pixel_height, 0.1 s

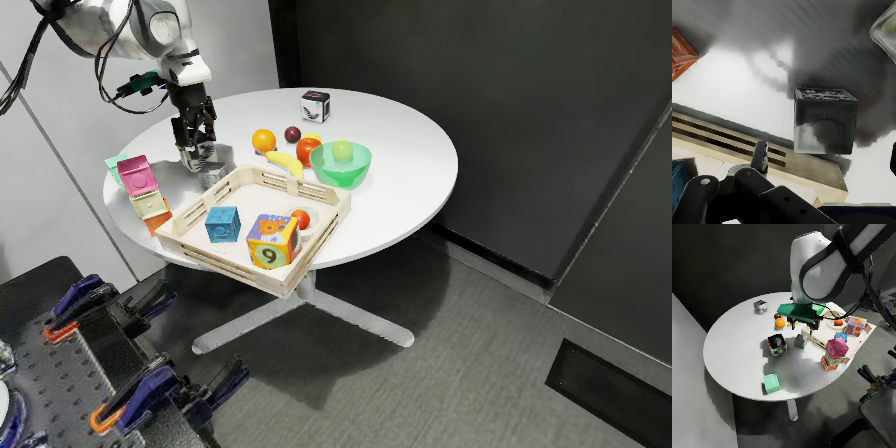R -315 384 713, 0 100 -2, 13 2 99, 84. Camera 487, -1 66 76, 100 2 0

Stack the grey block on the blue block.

R212167053502501500499
